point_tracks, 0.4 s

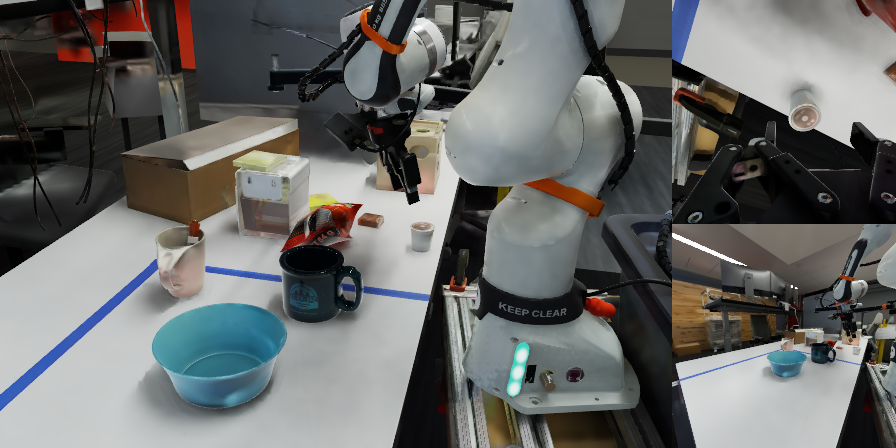R 130 -57 1199, 26 85 45, -28 -38 88, 73. Camera 551, 0 -92 -40
0: (391.3, 134.9, 1.145)
1: (415.0, 202.4, 1.158)
2: (396.5, 185.5, 1.240)

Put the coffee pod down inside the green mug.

0: (401.6, 139.9, 1.157)
1: (423.7, 207.1, 1.170)
2: (405.0, 190.0, 1.251)
